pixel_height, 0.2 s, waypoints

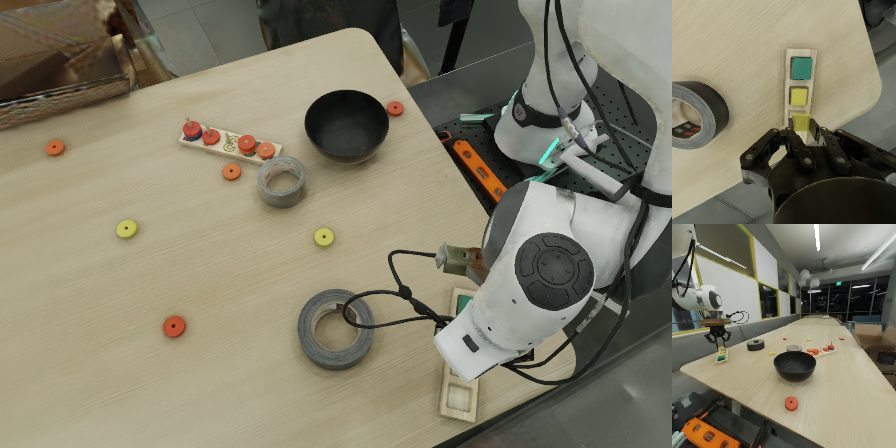R 206 734 148, 3 100 -1, 98 -3 -21, 31. Camera 795, 0 89 46, 100 0 0

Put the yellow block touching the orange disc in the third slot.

R468364048501503502469
